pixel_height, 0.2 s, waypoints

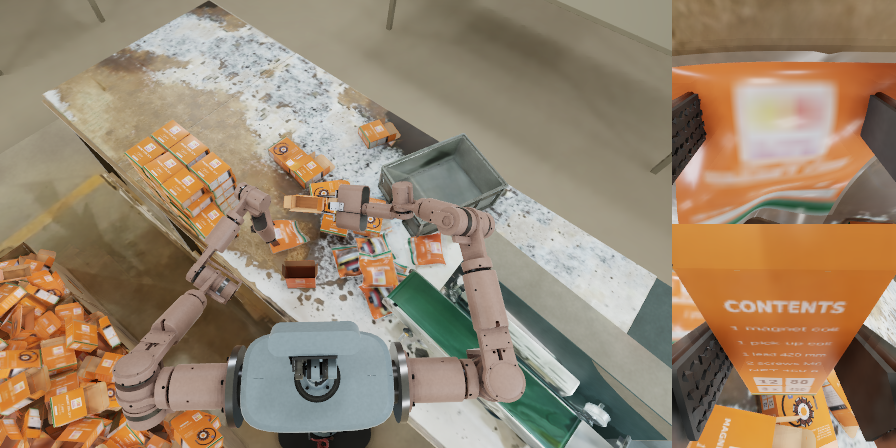R -33 1164 718, -80 46 38, 7 -56 82, 46. L -218 1337 686, 17 98 5, -29 0 96, 82. Camera 1376, 2 88 48, 100 -2 0

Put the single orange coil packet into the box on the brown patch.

R321204211500500500499 L273235035500499501501
